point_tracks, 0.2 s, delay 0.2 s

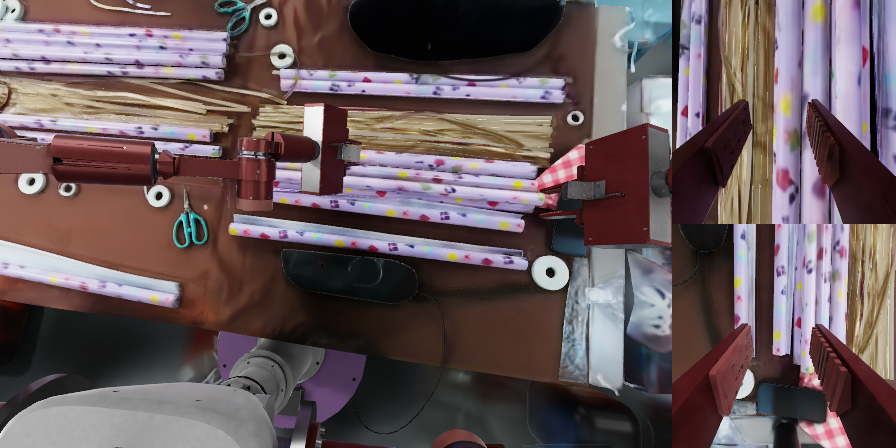R 375 -36 589, -30 10 95, 11 -98 14, 37. L 39 -154 738, 52 -14 84, -6 98 20, 37. Base. Camera 820, -5 -14 -99
0: (627.1, 190.0, 0.475)
1: (549.9, 219.2, 0.585)
2: (550.7, 187.5, 0.593)
10: (323.6, 151.2, 0.637)
11: (353.1, 166.6, 0.744)
12: (354.9, 140.3, 0.732)
base: (0.000, 0.000, 0.000)

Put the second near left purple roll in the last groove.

0: (627.1, 189.9, 0.475)
1: (550.0, 219.3, 0.585)
2: (550.7, 187.3, 0.593)
10: (263.0, 100.5, 0.645)
11: (298.0, 125.0, 0.755)
12: (298.3, 98.5, 0.747)
